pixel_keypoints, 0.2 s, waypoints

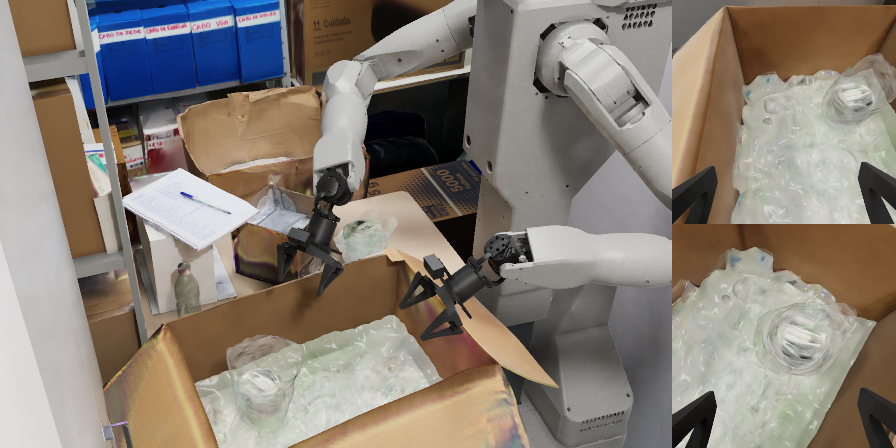R -73 123 1737, -34 94 -5, -88 -30 37, 89. L 152 183 1603, -81 59 5, -36 -55 75, 89. Camera 1391, 0 -81 -59

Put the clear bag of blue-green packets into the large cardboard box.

R493497519496589518450562521 L629588500568617499590668501
